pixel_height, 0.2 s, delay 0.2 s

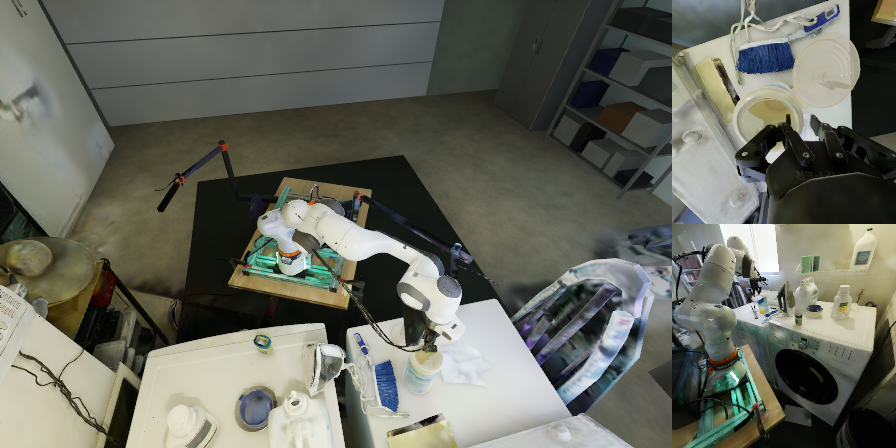R 313 1089 500, 0 100 -1, 7 1 100, 40. Camera 1206, 0 71 71, 100 0 0

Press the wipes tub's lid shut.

R426340137501500500499
